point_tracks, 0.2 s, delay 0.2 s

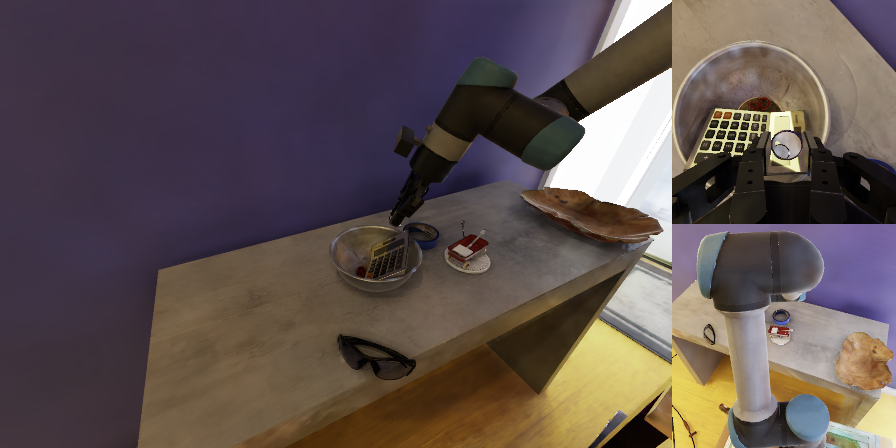R 132 -21 603, -37 72 59, 23 -54 81, 28. Camera 452, -2 -84 -54
0: (429.4, 166.7, 0.533)
1: (397.2, 220.0, 0.584)
2: (398.4, 208.5, 0.622)

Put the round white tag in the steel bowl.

0: (398.3, 175.0, 0.514)
1: (366.1, 228.5, 0.564)
2: (370.1, 216.5, 0.603)
